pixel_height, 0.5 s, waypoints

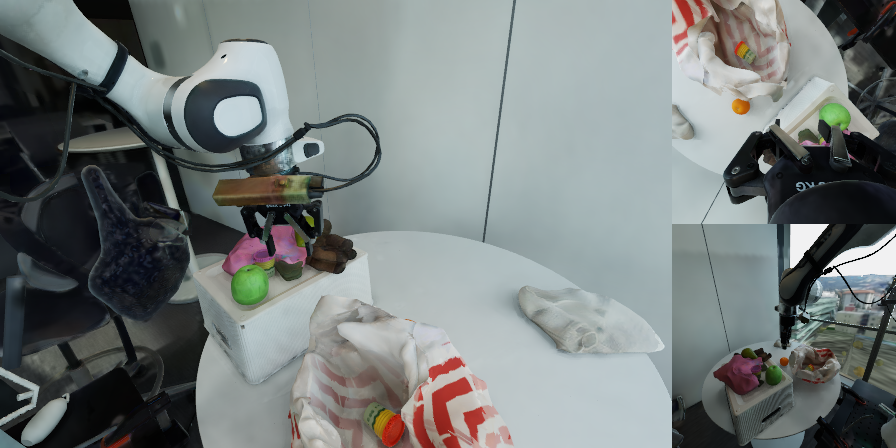R -110 306 533, 3 100 6, -99 2 14, 70. Camera 596, -3 43 90, 100 8 0

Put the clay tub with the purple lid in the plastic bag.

R257223293492451502501
